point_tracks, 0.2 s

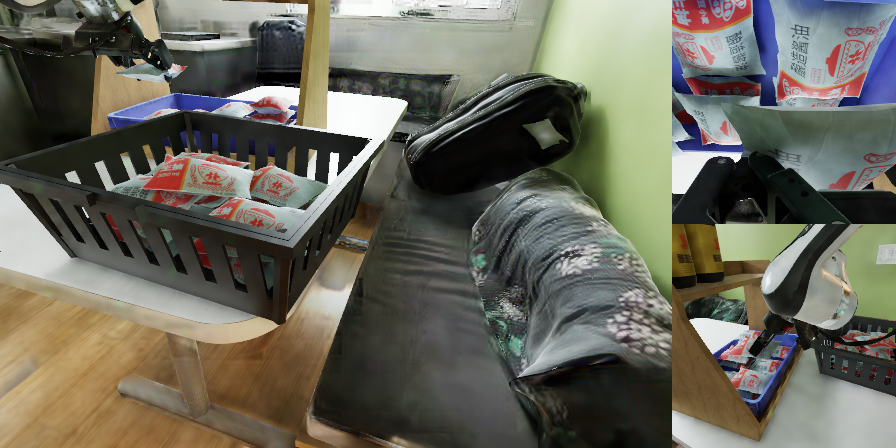R -437 -352 826, 5 39 92, -99 -10 10, 71. Camera 323, 4 -86 -51
0: (123.6, 32.9, 0.715)
1: (172.4, 79.0, 0.821)
2: (136.8, 76.7, 0.830)

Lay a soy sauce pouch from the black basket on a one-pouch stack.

0: (139.2, 45.2, 0.780)
1: (173.1, 90.1, 0.881)
2: (154.2, 88.7, 0.886)
